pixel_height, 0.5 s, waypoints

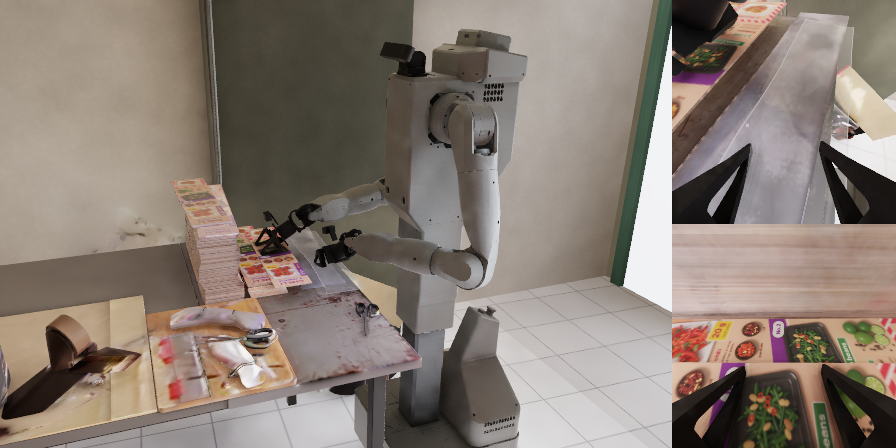R -278 835 2029, -81 51 -28, -33 0 94, 89. L -42 873 2003, -52 60 61, 79 6 61, 79. Camera 899, 0 34 94, 100 0 0

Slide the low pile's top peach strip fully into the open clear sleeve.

R263248061502501499500 L325263018498500498501
